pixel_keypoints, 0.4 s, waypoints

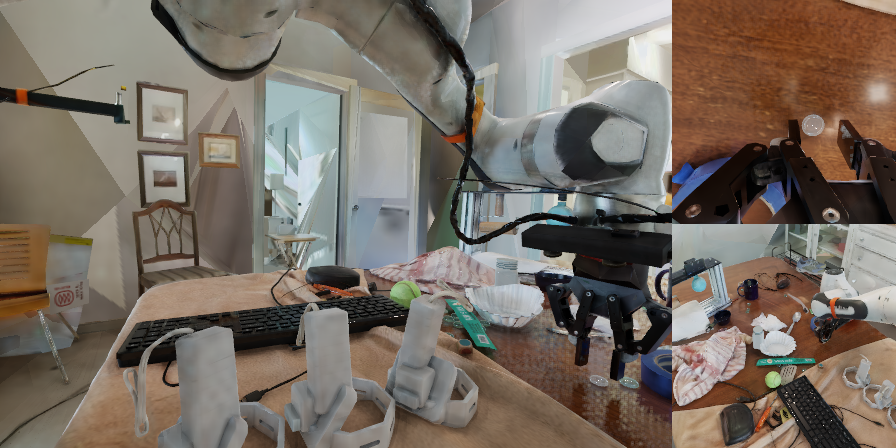R 340 179 435, -5 100 6, -49 -8 87, 35. Camera 228, 3 -100 -7

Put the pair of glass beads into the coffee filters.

R771594502787745509741717500
